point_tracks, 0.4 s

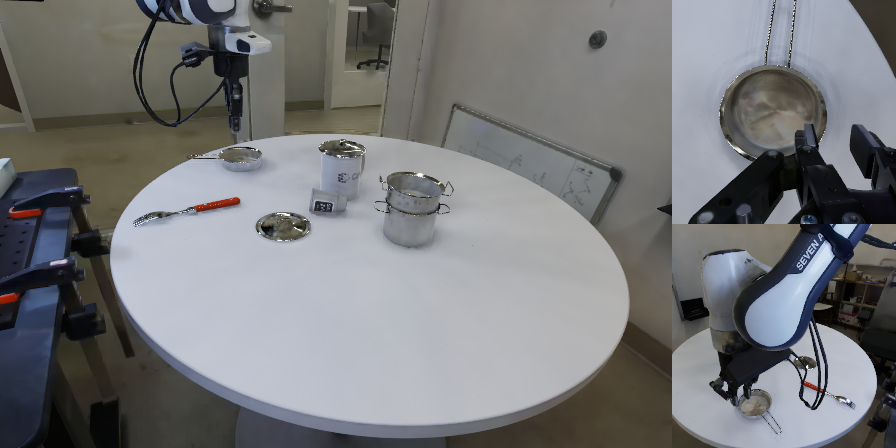R -236 -230 959, -7 86 51, -33 -50 80, 31. Camera 393, 6 -85 -52
0: (232.3, 72.3, 0.898)
1: (236.7, 129.4, 0.939)
2: (233.8, 122.6, 0.979)

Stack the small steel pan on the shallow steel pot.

0: (234.4, 79.5, 0.905)
1: (239.0, 135.7, 0.946)
2: (236.2, 128.9, 0.986)
